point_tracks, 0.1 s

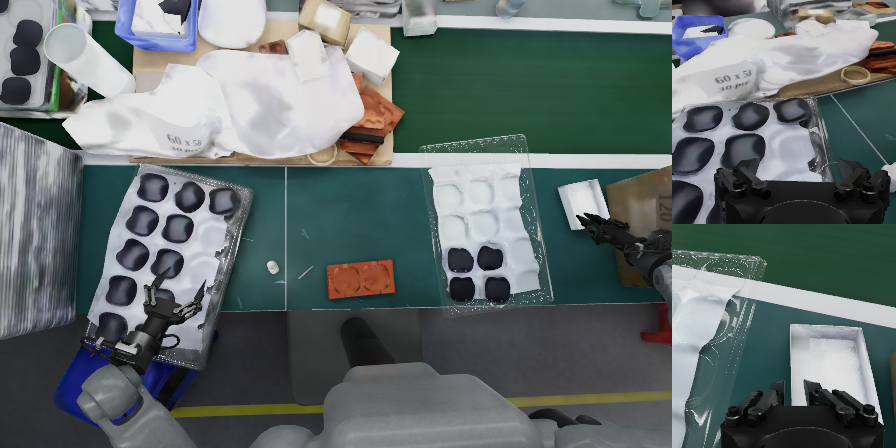R 709 -23 1105, -20 -48 86, 96 -27 7, 24. L -354 122 915, 22 -70 68, 94 33 3, 89. Camera 1128, 5 -8 -100
0: (617.4, 237.3, 1.002)
1: (575.9, 218.1, 1.104)
2: (589.8, 214.0, 1.107)
10: (160.3, 319.0, 0.833)
11: (209.2, 282.9, 0.917)
12: (165.2, 267.8, 0.913)

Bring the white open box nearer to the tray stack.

0: (609.6, 232.2, 1.025)
1: (569.6, 214.2, 1.126)
2: (583.0, 210.1, 1.129)
10: (160.5, 319.1, 0.833)
11: (209.3, 282.9, 0.917)
12: (165.3, 267.8, 0.913)
